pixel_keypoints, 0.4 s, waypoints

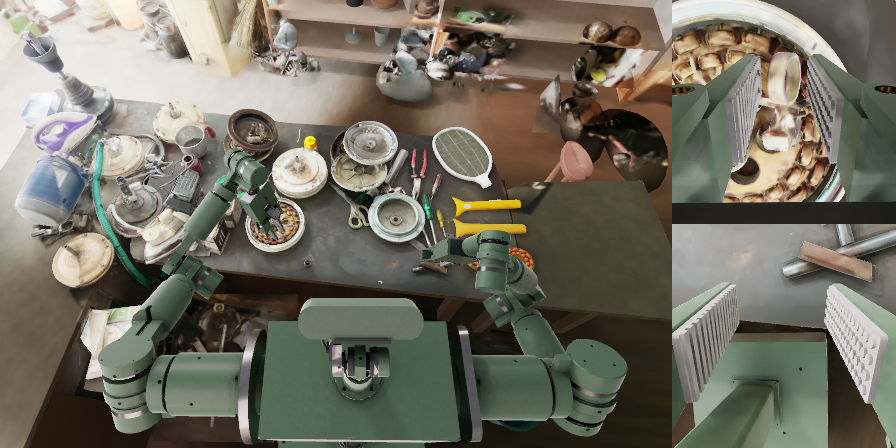R 274 104 1130, -13 22 97, 99 12 10, 48. L -189 26 1296, 20 56 80, -51 76 -41, 26. Camera 1238, -2 -48 -88

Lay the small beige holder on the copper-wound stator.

R614545500584553499609557500 L419455446429501448439481452
